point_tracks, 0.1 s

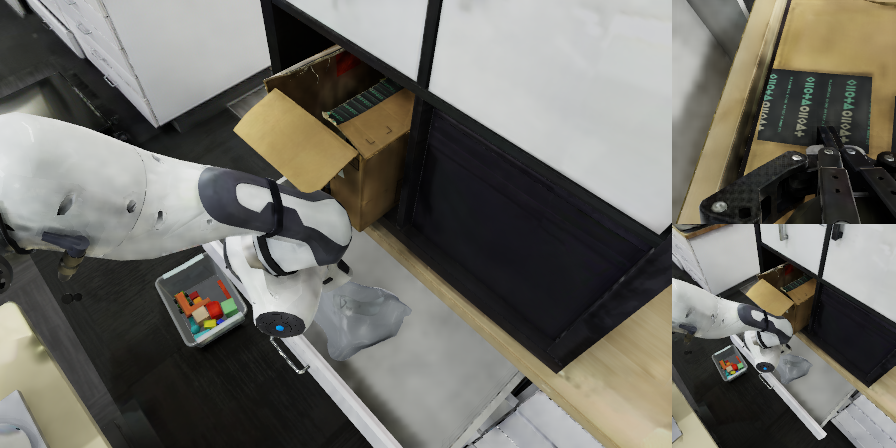R -22 -60 905, 16 -59 79, 2 -80 -60, 0. Camera 815, -3 -57 -82
0: (312.6, 229.8, 0.810)
1: (324.6, 197.7, 0.911)
2: (324.6, 189.1, 0.899)

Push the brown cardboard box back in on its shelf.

0: (309.8, 234.2, 0.808)
1: (322.3, 202.2, 0.910)
2: (322.4, 193.5, 0.898)
